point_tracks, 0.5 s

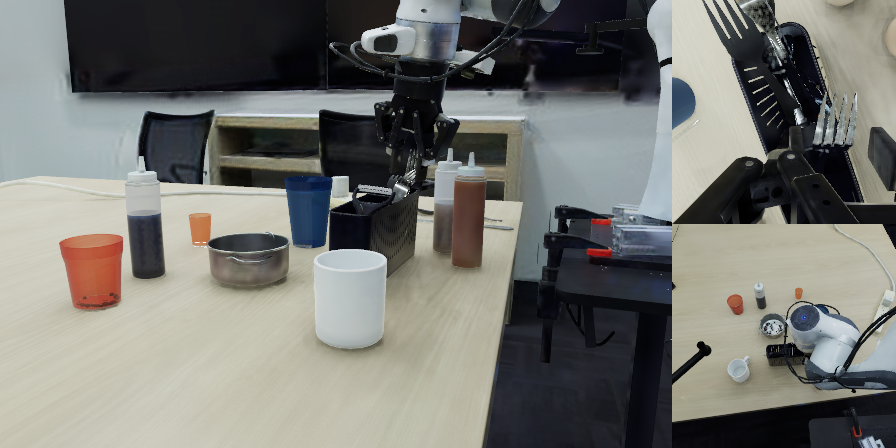R 109 -82 886, -7 91 42, 72 34 -61, 44. Camera 257, 0 -98 -21
0: (418.5, 90.5, 0.836)
1: (391.6, 164.1, 0.906)
2: (425.6, 176.1, 0.867)

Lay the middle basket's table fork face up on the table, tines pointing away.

0: (416.0, 103.6, 0.841)
1: (389.7, 176.3, 0.910)
2: (423.2, 188.3, 0.871)
